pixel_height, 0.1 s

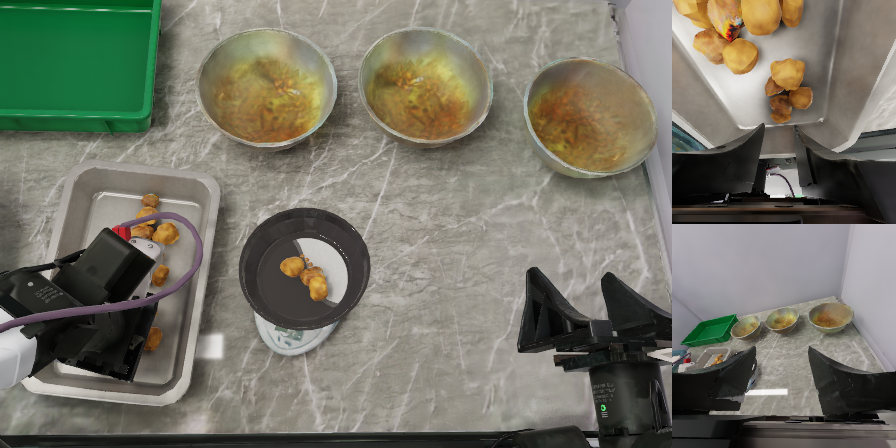R 277 570 177, -4 -4 100, 97 26 5, 82. L -211 815 140, 4 99 15, 97 0 -26, 44. Camera 848, 7 93 37, 100 -8 0

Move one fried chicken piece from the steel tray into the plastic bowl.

R580280278 L119355017501500499499
